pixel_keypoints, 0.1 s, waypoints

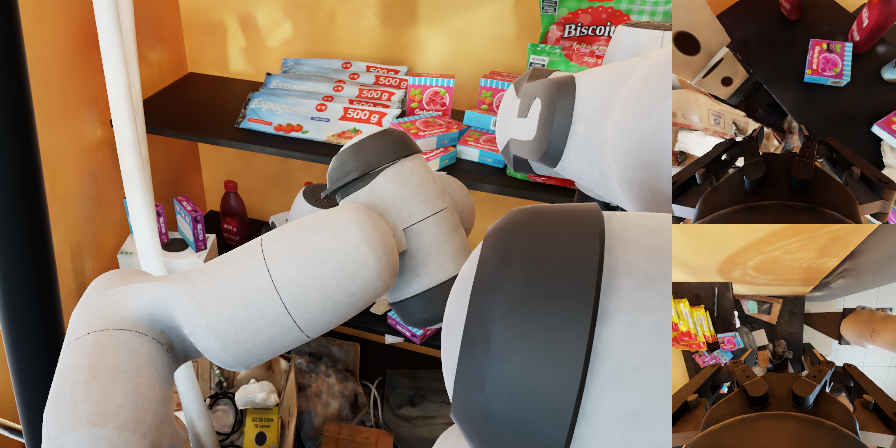R 308 88 763, 0 84 54, -35 51 -78, 85. L -104 149 1273, -25 60 76, 86 -23 46, 54. Camera 1264, 0 -84 -55

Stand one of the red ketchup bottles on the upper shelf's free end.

L460556499466591503432612500
